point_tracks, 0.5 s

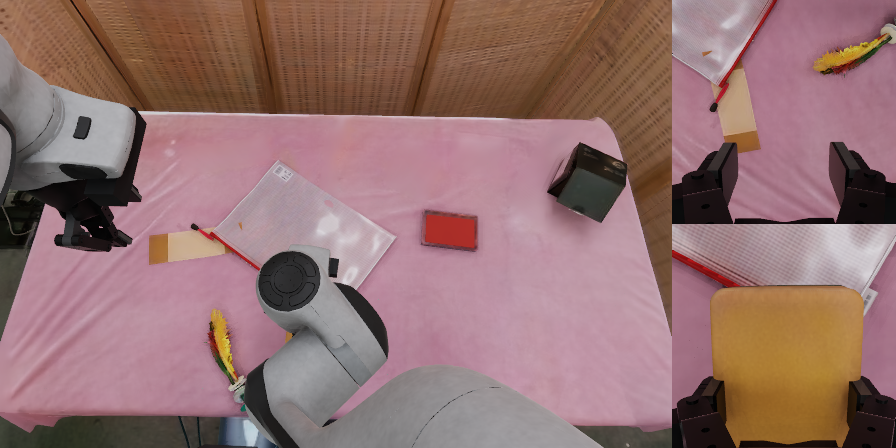R -51 174 740, 0 35 94, 99 13 -5, 58. L -266 -10 499, 0 37 93, -2 93 -37, 50. Camera 851, 1 -37 -93
0: (303.7, 308.1, 0.627)
1: (288.2, 314.7, 0.742)
2: (329.4, 320.7, 0.738)
10: (63.1, 167.4, 0.388)
11: (117.6, 242.2, 0.486)
12: (129.8, 190.6, 0.512)

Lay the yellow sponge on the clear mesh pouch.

0: (321.8, 253.1, 0.664)
1: (314.2, 270.6, 0.776)
2: (333.0, 274.0, 0.774)
10: (63.1, 167.1, 0.388)
11: (117.4, 242.1, 0.486)
12: (129.7, 190.4, 0.512)
